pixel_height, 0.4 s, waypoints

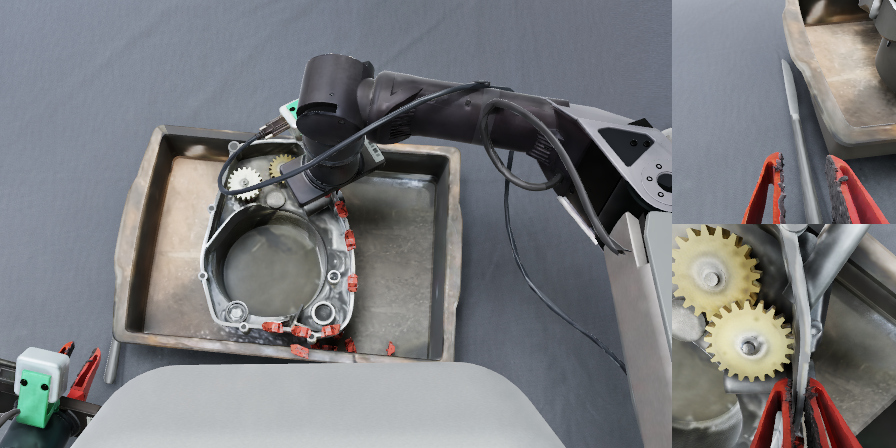R 26 788 318, 2 100 4, 87 -3 49, 5. L -250 794 121, 18 49 85, 97 4 -23, 26. Camera 885, 4 94 33, 100 -4 0

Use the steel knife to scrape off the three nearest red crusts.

R333192097500500500495 L096387035497488495501
